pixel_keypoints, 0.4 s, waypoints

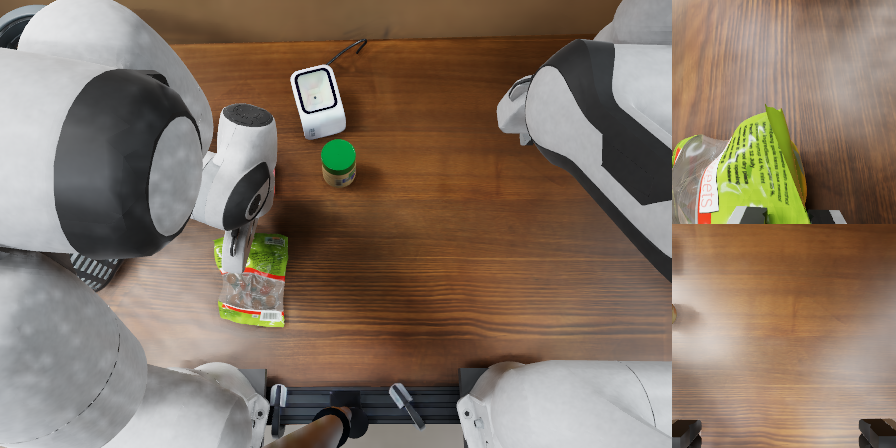R 295 -112 627, 0 32 95, 100 1 0, 78. L -165 33 881, -15 66 74, 9 -74 67, 19. Camera 902, -2 -32 -95

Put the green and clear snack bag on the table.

L411459500414504515406553485
